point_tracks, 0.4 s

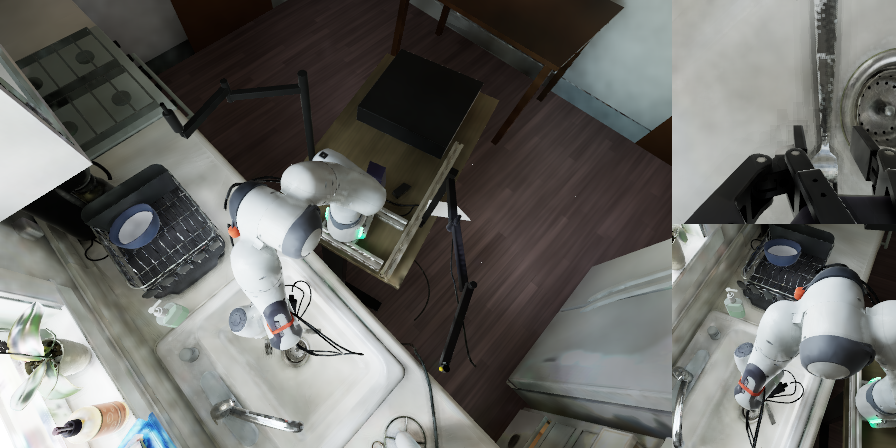R -178 403 1217, 31 37 88, 1 92 -40, 39. Camera 1131, 0 -39 -92
0: (274.4, 326.8, 1.112)
1: (289.7, 321.7, 1.228)
2: (289.0, 337.8, 1.205)

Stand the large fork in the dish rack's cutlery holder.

0: (276.9, 327.8, 1.132)
1: (291.7, 322.8, 1.248)
2: (291.0, 338.7, 1.225)
